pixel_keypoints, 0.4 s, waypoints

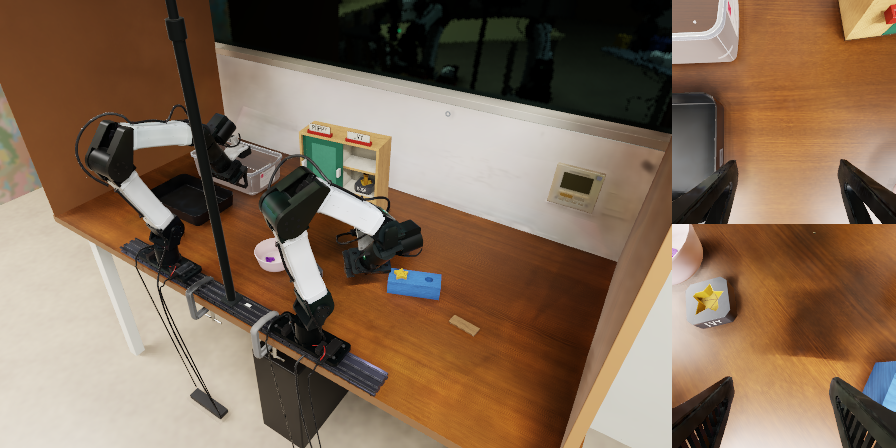R 61 115 1253, -26 33 91, 95 -8 30, 70. L -310 -132 1482, 28 48 83, 82 32 -47, 70. Camera 901, -1 -82 -57

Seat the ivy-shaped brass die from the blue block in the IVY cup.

R560529483535557490566557475 L382403500411442501392432499
